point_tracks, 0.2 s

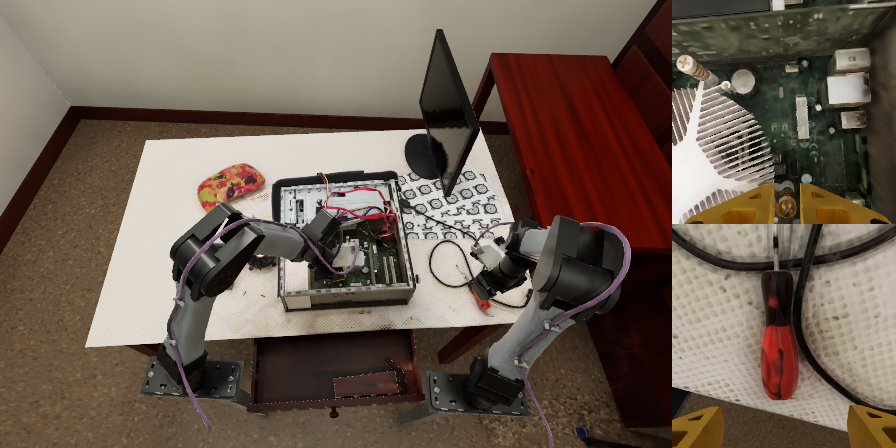R 417 175 974, -1 53 85, 91 -34 22, 53. L 16 129 985, 51 42 75, 1 87 -50, 7. Camera 1003, 0 -52 -85
0: (508.8, 270.2, 0.873)
1: (479.3, 294.2, 0.966)
2: (501.7, 283.9, 0.982)
10: (317.8, 255.6, 0.895)
11: (342.0, 275.9, 0.978)
12: (341.8, 266.6, 0.992)

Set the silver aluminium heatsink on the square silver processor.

0: (508.8, 270.2, 0.873)
1: (479.2, 294.3, 0.966)
2: (501.7, 283.9, 0.982)
10: (317.4, 258.2, 0.917)
11: (341.0, 278.6, 0.999)
12: (341.0, 272.0, 1.009)
